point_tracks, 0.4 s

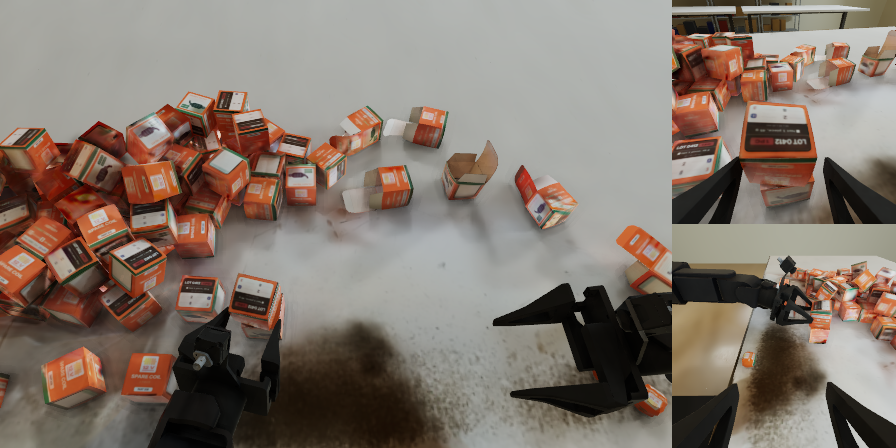R 176 130 411, -97 16 17, -4 -85 53, 66. L -104 122 511, 21 -64 74, 97 21 -9, 63. Camera 579, 4 -53 -84
0: (648.4, 342.6, 0.390)
1: (526.7, 402.6, 0.388)
2: (503.1, 313.6, 0.433)
10: (209.0, 420.3, 0.422)
11: (283.7, 331.1, 0.507)
12: (219.1, 315.7, 0.515)

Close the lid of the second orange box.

0: (648.5, 342.5, 0.390)
1: (526.9, 403.4, 0.388)
2: (503.0, 313.0, 0.434)
10: (178.5, 482.0, 0.372)
11: (267.4, 370.6, 0.456)
12: (194.6, 352.7, 0.463)
